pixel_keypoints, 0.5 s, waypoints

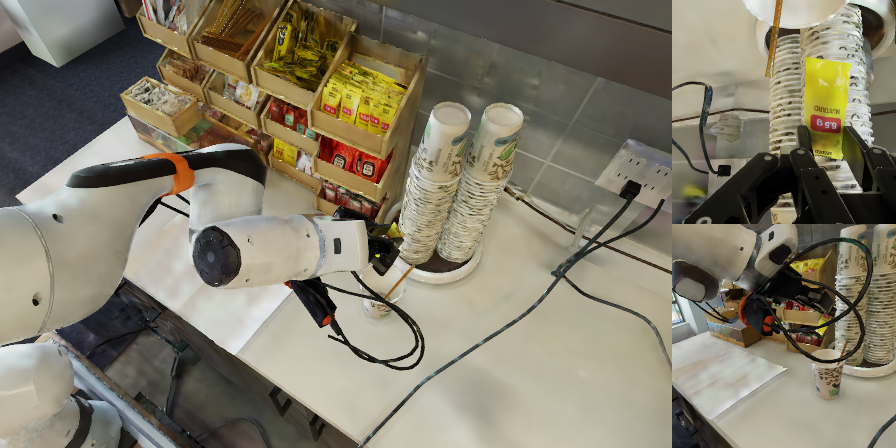R 92 22 725, 67 -4 74, -57 -67 47, 31. Camera 836, 0 -57 -82

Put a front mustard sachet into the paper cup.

R513572558565576550549548546
